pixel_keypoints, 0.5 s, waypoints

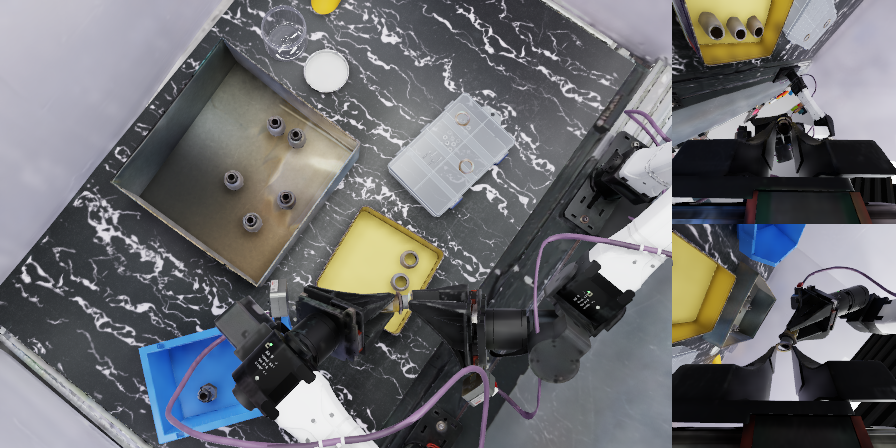R 118 114 790, -96 3 29, -27 36 -89, 27. L 64 114 786, 59 -40 70, -5 -88 -47, 25. Camera 1027, 0 -14 -99

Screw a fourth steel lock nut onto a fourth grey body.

R665617530578615491578624521 L495694499546613506547631491
